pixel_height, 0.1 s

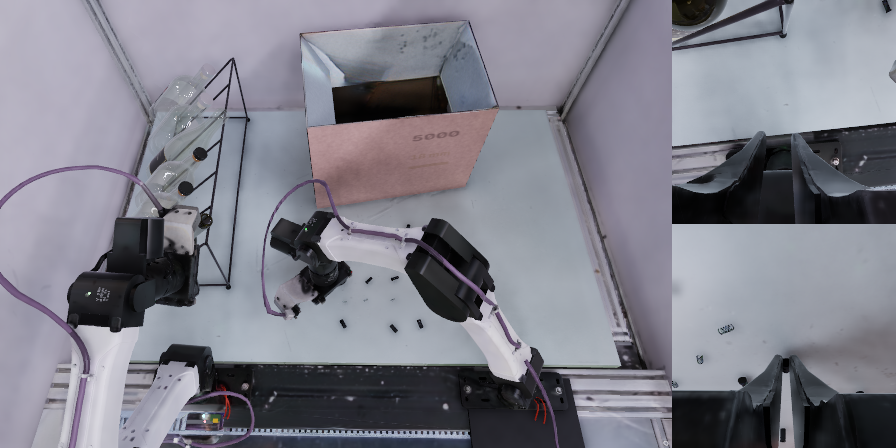R -18 936 410, 2 100 -1, -66 2 75, 6. L -280 748 319, 8 83 55, 99 1 -15, 19. Camera 954, -2 86 51, 100 3 0

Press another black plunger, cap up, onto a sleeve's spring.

R337270056486515526494 L189287205500500500501
